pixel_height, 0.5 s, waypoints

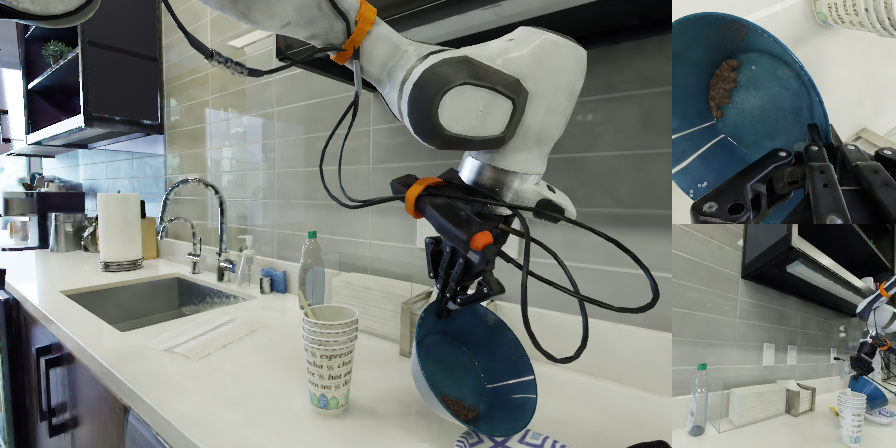R 150 161 517, -19 91 36, -42 -41 81, 4. Camera 341, 0 9 100, 100 -1 0

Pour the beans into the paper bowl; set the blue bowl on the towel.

R439303186505497502496
